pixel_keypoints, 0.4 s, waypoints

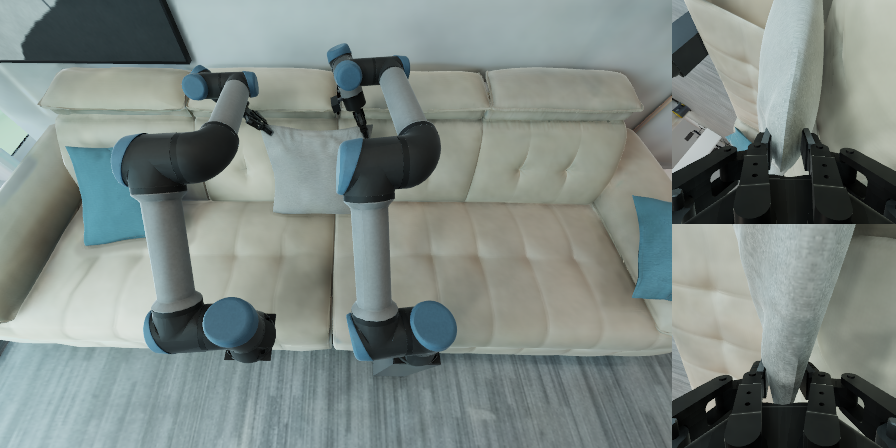R 110 -341 1099, 36 69 63, -5 -65 75, 23. L -253 -355 1104, 77 54 35, -4 -50 86, 24. Camera 1501, 0 -51 -86

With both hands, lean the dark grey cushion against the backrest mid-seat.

R519320510529367517528364501 L409330507437359497436361516
